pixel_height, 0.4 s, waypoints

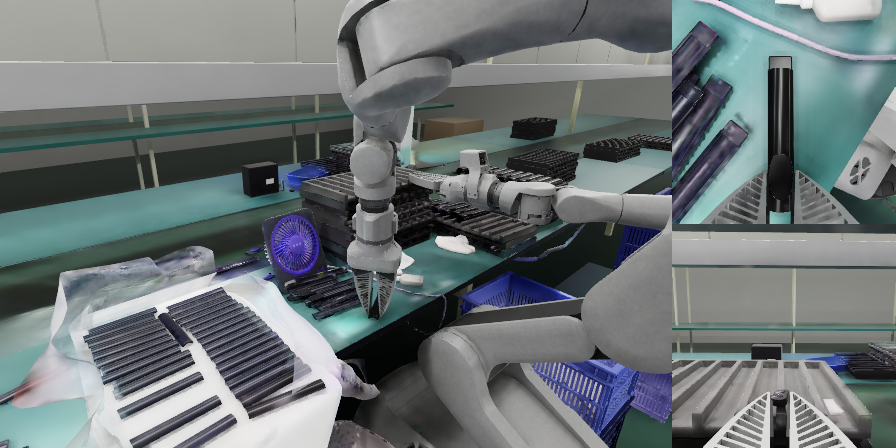R 220 288 1108, -65 4 76, 76 0 65, 12. L 82 475 742, 5 99 13, 95 -1 -30, 19. Camera 490, 0 36 93, 100 0 0

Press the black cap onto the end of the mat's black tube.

R418173216500501500488 L375294045500499500494
